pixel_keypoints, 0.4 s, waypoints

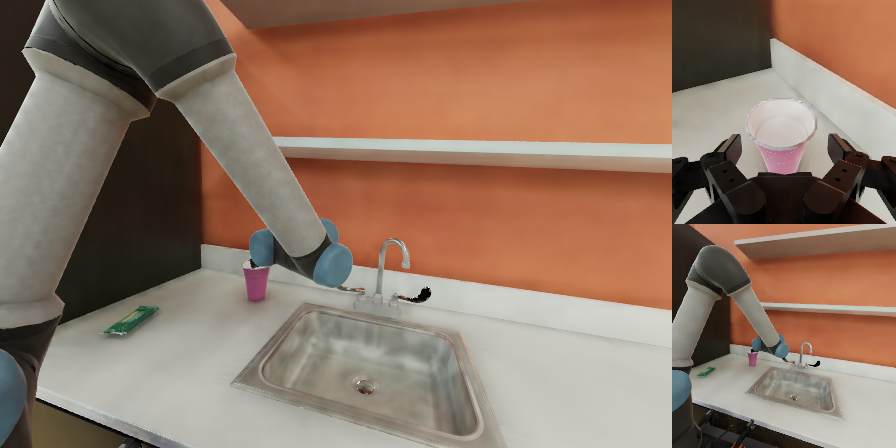R -214 118 779, -66 33 68, 70 -8 71, 85. Camera 508, 6 -98 -16

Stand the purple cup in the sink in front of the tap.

R445573536412590538439579527
